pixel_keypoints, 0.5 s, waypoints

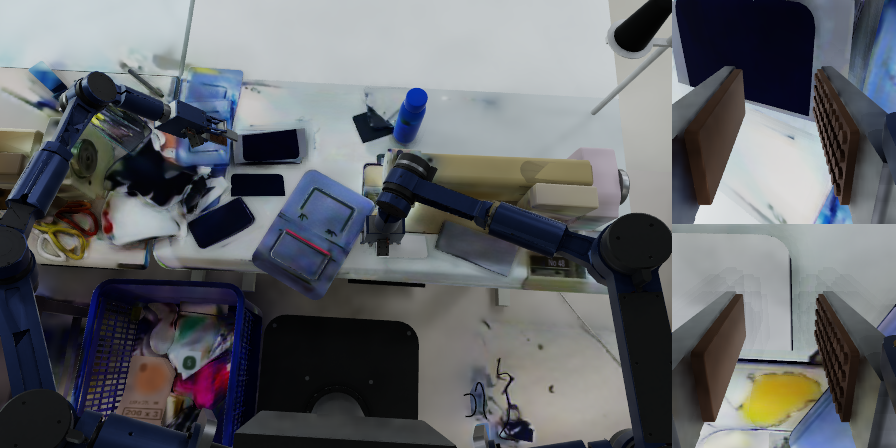R 105 44 1171, 1 24 97, -100 0 1, 31. L -269 -212 1184, 57 15 81, -82 23 53, 29. Camera 1174, 0 -26 -97

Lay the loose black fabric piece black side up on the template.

R546514517553529515530529515 L353349500385378502400367498
